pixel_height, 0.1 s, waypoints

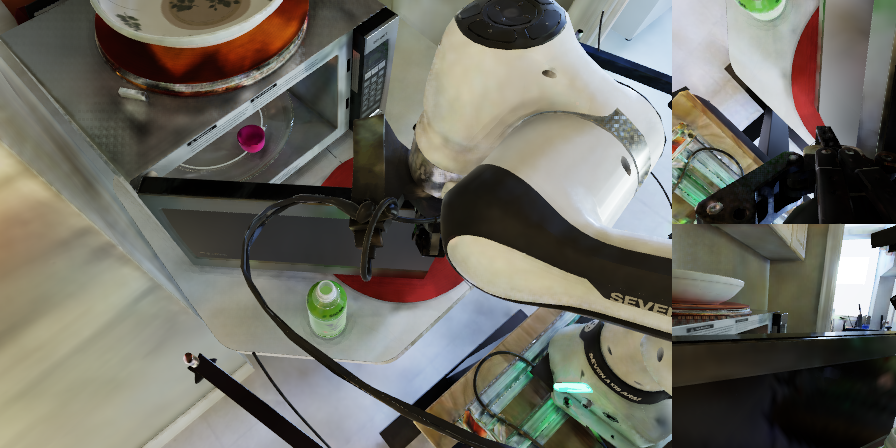R 118 537 255, 0 100 1, 6 -1 100, 0. Camera 826, 0 89 45, 100 0 0

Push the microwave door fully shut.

R421233291499501501501
